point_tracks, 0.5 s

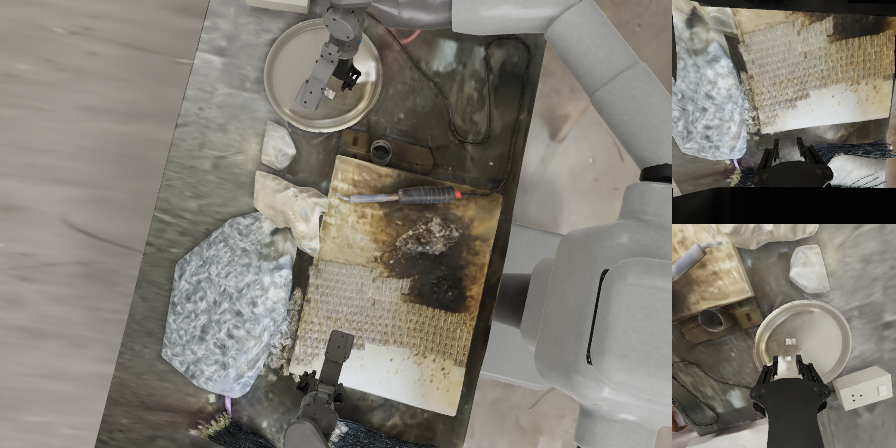R 0 -293 1266, -9 24 97, -88 -47 4, 32. L -25 300 1188, 5 -9 100, 95 31 -2, 32. Camera 1312, 0 -8 -100
0: (341.6, 52.3, 1.150)
1: (347.2, 87.7, 1.265)
2: (324.7, 75.9, 1.267)
10: (318.5, 402.2, 1.069)
11: (335.9, 383.2, 1.188)
12: (310.3, 374.7, 1.189)

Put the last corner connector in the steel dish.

done
